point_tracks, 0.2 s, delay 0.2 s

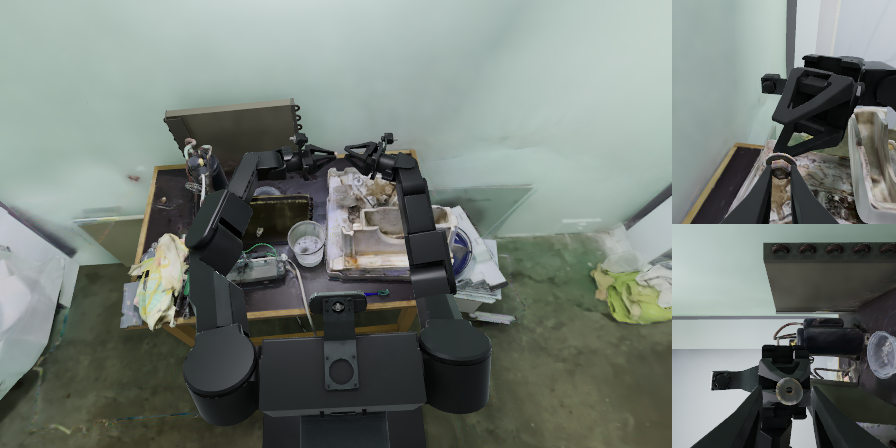R 36 -202 1175, -93 -32 19, 2 48 88, 33. L -13 -193 1175, 97 -18 17, 24 85 -48, 12. Camera 1198, -2 -48 -88
0: (389.0, 165.2, 1.152)
1: (348.9, 147.1, 1.152)
2: (348.7, 158.8, 1.198)
10: (289.9, 162.8, 1.155)
11: (332.8, 160.5, 1.167)
12: (330.2, 151.9, 1.183)

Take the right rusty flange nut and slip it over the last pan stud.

0: (389.0, 165.2, 1.152)
1: (348.9, 146.9, 1.151)
2: (348.7, 158.9, 1.199)
10: (289.1, 161.9, 1.153)
11: (331.6, 158.0, 1.170)
12: (329.9, 152.5, 1.179)
